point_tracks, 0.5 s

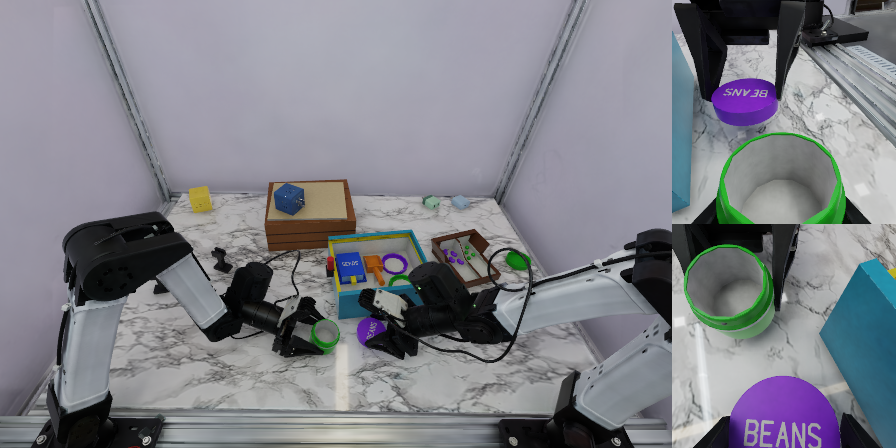R 80 222 672, -72 35 59, 27 -64 72, 61. L -30 238 674, 93 36 2, -23 65 -72, 59. Camera 658, 1 -76 -64
0: (425.2, 320.4, 0.601)
1: (370.3, 348.3, 0.643)
2: (377.7, 314.2, 0.701)
10: (268.2, 317.2, 0.672)
11: (316.6, 355.3, 0.646)
12: (326.6, 321.0, 0.703)

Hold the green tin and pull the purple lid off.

0: (426.7, 326.7, 0.606)
1: (373.3, 353.1, 0.650)
2: (378.6, 323.2, 0.701)
10: (268.2, 317.0, 0.672)
11: (317.4, 352.5, 0.649)
12: (326.1, 322.9, 0.699)
